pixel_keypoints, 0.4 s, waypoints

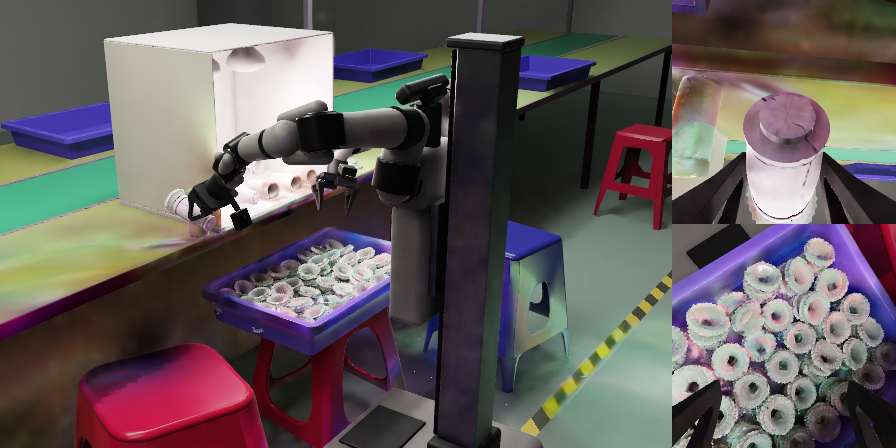R -7 -41 2198, -9 97 -21, -93 -16 -32, 77. L -319 -26 1865, -55 56 61, -52 34 -78, 45. Base. Camera 729, 0 -94 -34

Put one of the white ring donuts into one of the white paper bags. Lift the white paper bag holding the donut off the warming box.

R496430500509495522479494507 L341428523317488521321484503
